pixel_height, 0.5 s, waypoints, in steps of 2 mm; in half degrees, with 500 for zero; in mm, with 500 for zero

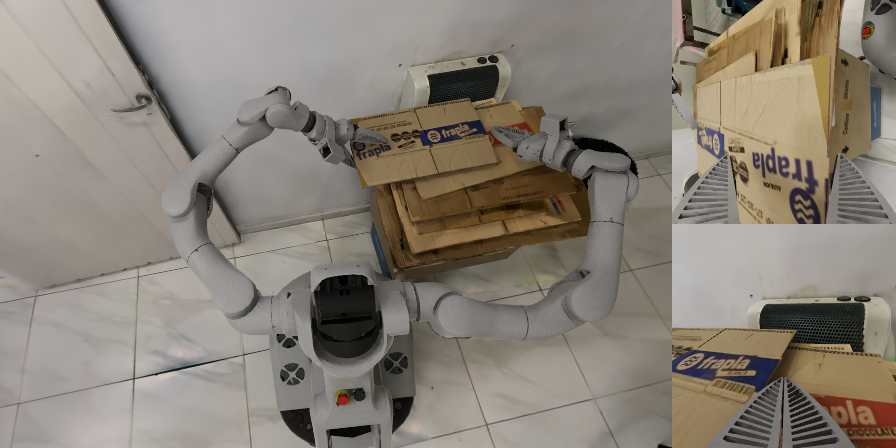R 485 852 761, -50 41 76, 85 11 51, 0. L 98 873 690, 73 68 12, -67 73 -13, 118. Camera 1735, -1 89 46, 100 1 0

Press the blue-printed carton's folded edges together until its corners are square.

R493132439498500501500 L372152434501499499502
